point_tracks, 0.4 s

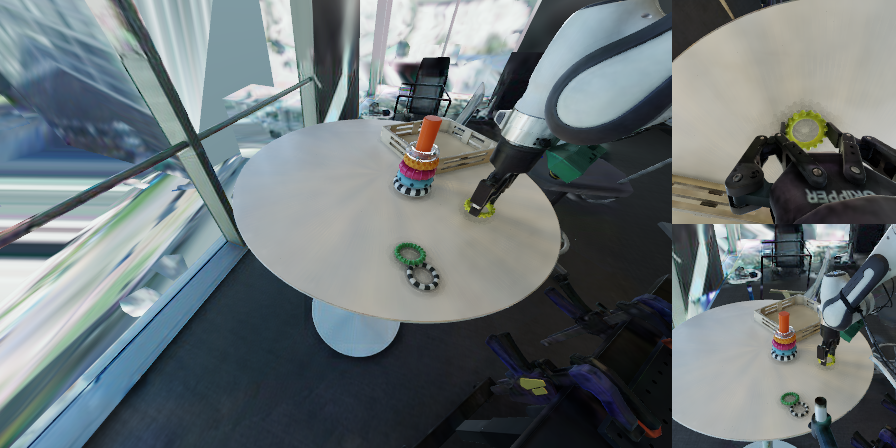R 359 -41 516, 1 70 71, -81 42 -40, 65. Camera 371, 1 -69 -72
0: (510.6, 162.6, 0.431)
1: (491.0, 200.6, 0.534)
2: (472.5, 214.0, 0.499)

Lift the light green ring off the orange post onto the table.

0: (504.5, 169.4, 0.445)
1: (484.0, 206.3, 0.545)
2: (469.5, 216.8, 0.517)
